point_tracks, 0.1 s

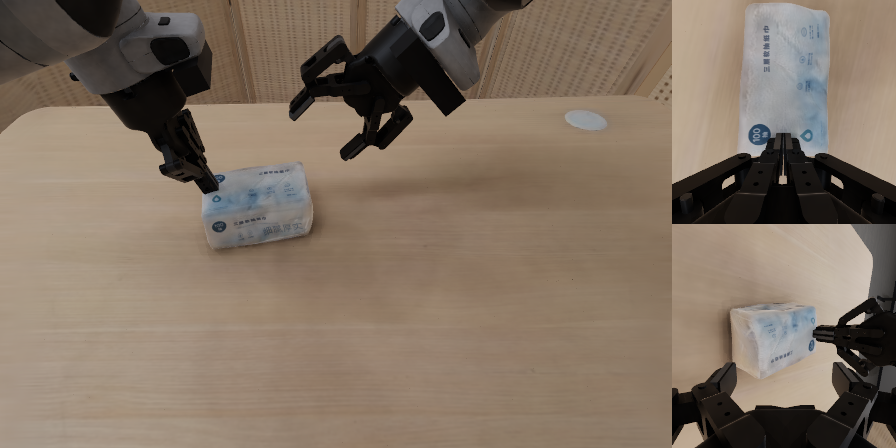R -19 -116 464, -71 55 43, -69 -42 -59, 85. L -177 -59 488, 24 63 74, 21 71 -67, 1. Camera 398, -3 -69 -73
0: (394.3, 65.0, 0.413)
1: (348.6, 156.0, 0.496)
2: (290.6, 109.5, 0.433)
10: (150.8, 101.9, 0.399)
11: (205.3, 185.1, 0.480)
12: (205.9, 175.2, 0.495)

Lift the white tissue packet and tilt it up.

0: (388.8, 68.7, 0.416)
1: (344.2, 158.4, 0.499)
2: (286.1, 112.7, 0.436)
10: (153.9, 119.3, 0.411)
11: (206.3, 197.8, 0.492)
12: (206.9, 188.1, 0.506)
